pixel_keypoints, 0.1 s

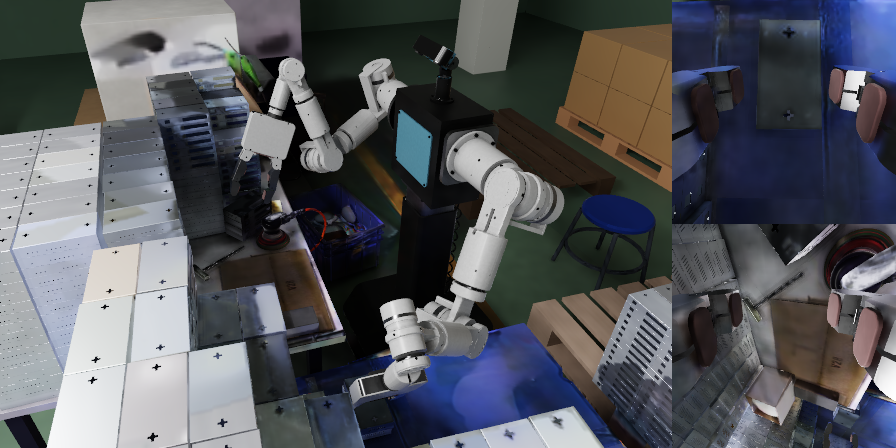R -299 -98 1751, -32 92 24, 90 22 37, 101. L 90 458 1325, -12 45 89, 97 -13 20, 101. Camera 1228, 0 -83 -56

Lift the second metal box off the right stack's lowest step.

R424409500399453501430463499 L543748503555753502514766503
